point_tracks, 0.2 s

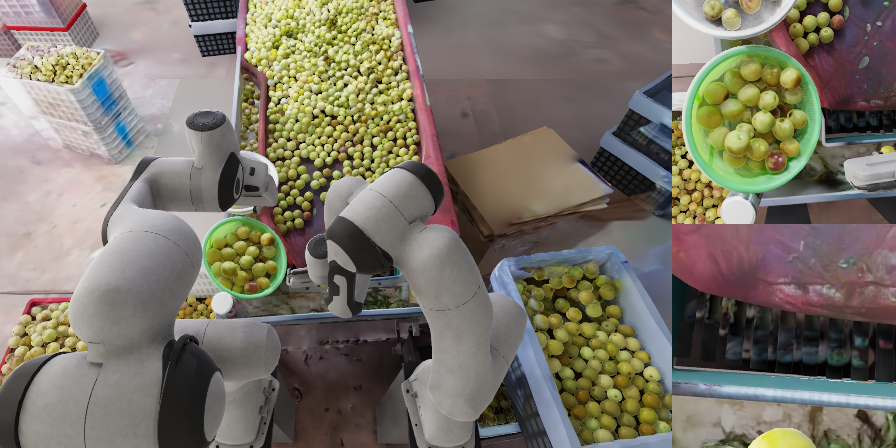R -34 180 1223, 0 44 90, 99 -13 6, 29. L -233 -37 936, -2 51 86, 100 3 1, 78. Camera 1242, 2 -54 -84
0: (323.7, 269.3, 1.116)
1: (316.8, 283.8, 1.222)
2: (332.8, 281.6, 1.225)
10: (225.9, 176.8, 0.833)
11: (257.6, 208.8, 0.937)
12: (215.9, 207.6, 0.936)

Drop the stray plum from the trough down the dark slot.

0: (328.0, 258.6, 1.122)
1: (321.2, 275.2, 1.226)
2: (336.2, 273.3, 1.229)
